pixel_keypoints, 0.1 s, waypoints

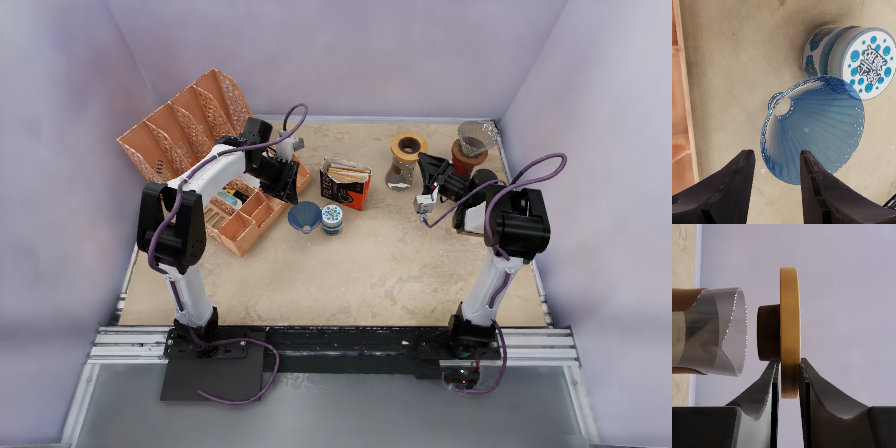R 229 -176 1003, -82 -51 27, -1 -46 -89, 12. L -122 -71 999, 54 25 81, 77 26 -59, 31. Camera 955, 1 -49 -87

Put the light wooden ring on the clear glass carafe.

R625432503583405498585398509 L424439497463464495448457500
